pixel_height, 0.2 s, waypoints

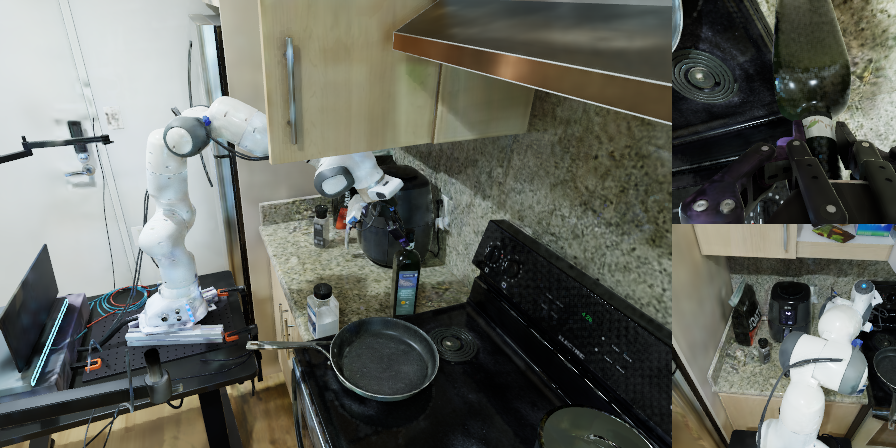R 202 647 1098, 50 86 -5, 8 0 100, 29. Camera 920, 0 47 88, 100 0 0

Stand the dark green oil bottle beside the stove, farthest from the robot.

R406242270501502501471
